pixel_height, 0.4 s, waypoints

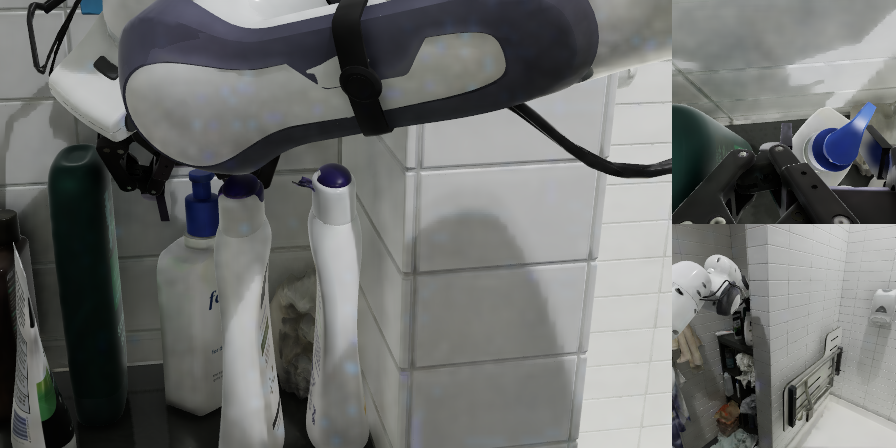R -113 286 759, -3 84 54, 100 0 5, 54. Camera 459, 0 37 93, 100 0 0

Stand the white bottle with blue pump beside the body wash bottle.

R200204175500500500496
